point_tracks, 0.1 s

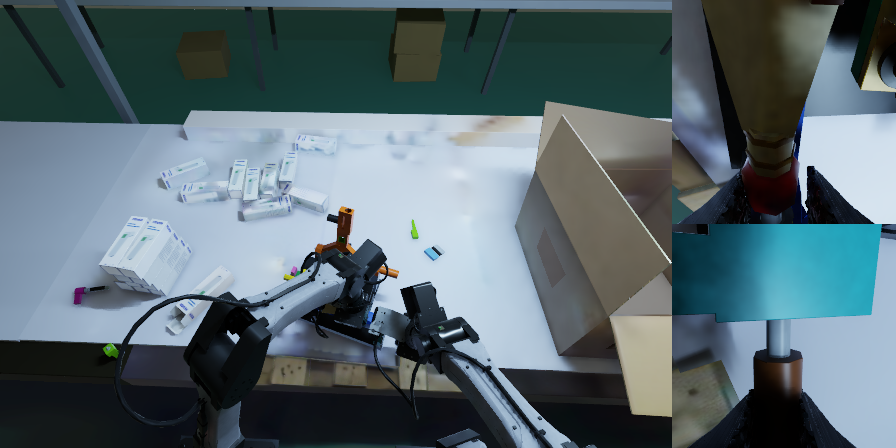R 163 254 798, -6 27 96, 33 -91 27, 20. L 60 222 830, 24 57 78, 33 -81 49, 29. Camera 872, -1 -62 -78
0: (422.2, 336.0, 0.682)
1: (404.1, 342.1, 0.792)
2: (408.8, 325.1, 0.803)
10: (350.8, 295.7, 0.736)
11: (364.0, 306.6, 0.842)
12: (358.0, 325.6, 0.818)

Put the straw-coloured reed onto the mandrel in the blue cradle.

0: (420.5, 328.8, 0.688)
1: (402.6, 336.8, 0.796)
2: (406.6, 321.8, 0.807)
10: (348.0, 296.1, 0.734)
11: (361.0, 306.5, 0.841)
12: (354.6, 325.2, 0.818)
